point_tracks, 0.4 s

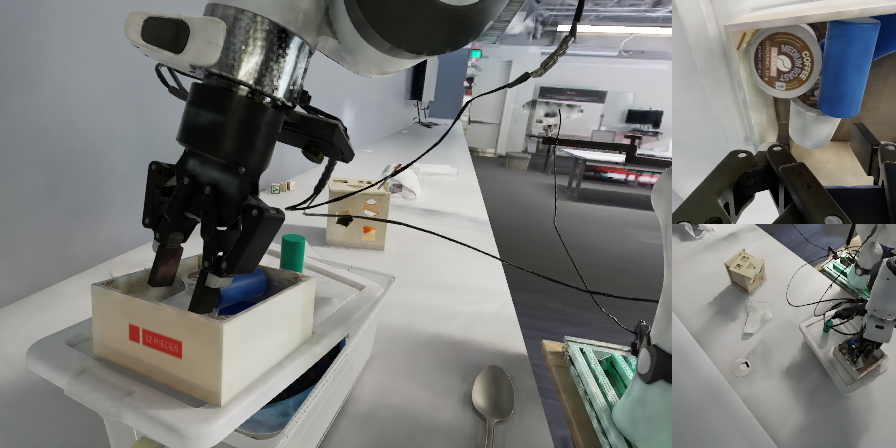R -130 54 356, -32 94 12, 81 34 -48, 50. Camera 341, 7 -95 -29
0: (224.3, 152.0, 0.343)
1: (157.5, 271.7, 0.373)
2: (210.2, 306.0, 0.340)

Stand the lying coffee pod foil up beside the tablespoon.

0: (233.1, 162.7, 0.340)
1: (164.6, 275.8, 0.378)
2: (210.8, 315.9, 0.341)
